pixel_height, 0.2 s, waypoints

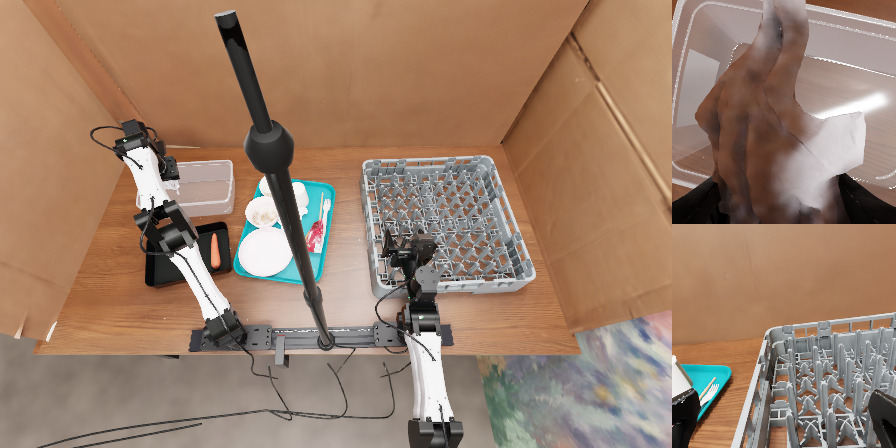R 209 811 411, -10 3 99, 98 15 10, 92. L -542 847 628, -18 94 29, 94 8 33, 50. Camera 1018, 1 88 48, 100 -1 0

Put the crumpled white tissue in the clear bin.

R404234208 L165183125503493498460
